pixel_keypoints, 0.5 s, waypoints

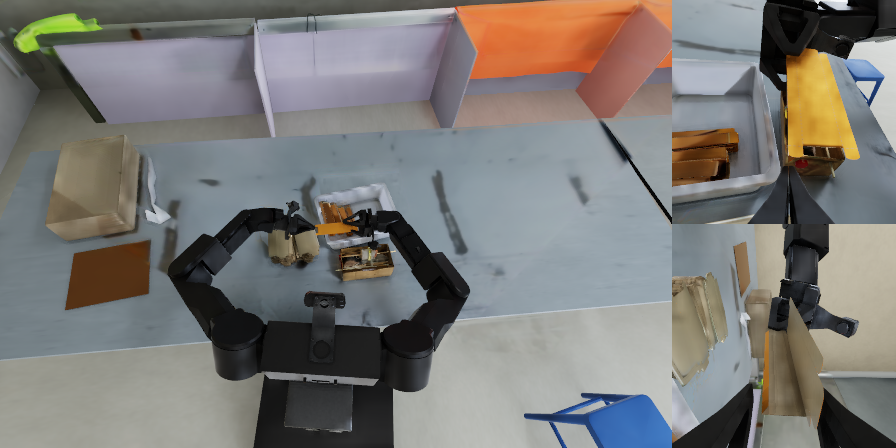R 36 1 1289, -100 6 -5, 1 -50 -87, 40. L -87 13 1291, 94 17 30, 7 76 -65, 0. Camera 1333, 1 -51 -86

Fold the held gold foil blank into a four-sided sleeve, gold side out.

R545501501512508499511498506 L443497500476506502476504497
